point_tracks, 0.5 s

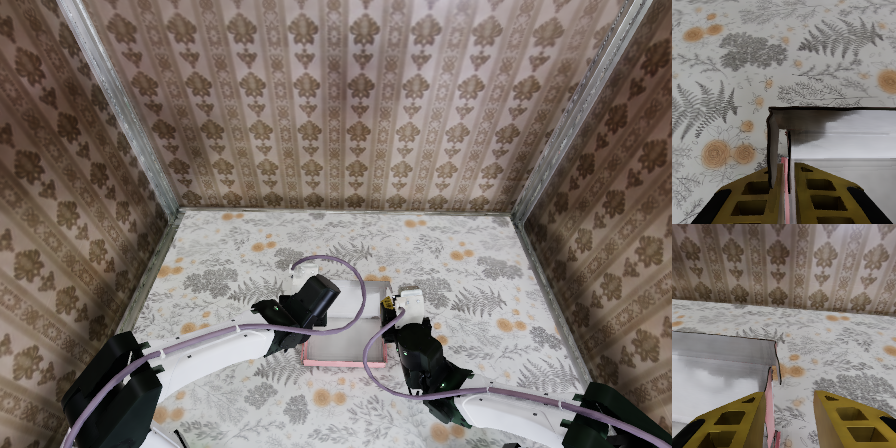R 136 170 777, -9 -57 82, 99 -10 4, 27. L -69 179 822, 1 -6 100, 100 2 -1, 2. Camera 856, 0 -67 -74
0: (411.2, 346.7, 0.679)
1: (386.4, 301.7, 0.776)
2: (407.3, 299.4, 0.778)
10: (301.1, 316.6, 0.702)
11: (311.3, 300.0, 0.822)
12: (302.1, 299.8, 0.822)

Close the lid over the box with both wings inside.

0: (408.4, 337.7, 0.692)
1: (380.1, 294.5, 0.784)
2: (400.7, 290.9, 0.789)
10: (301.1, 316.6, 0.702)
11: (310.9, 300.0, 0.822)
12: (302.5, 299.8, 0.822)
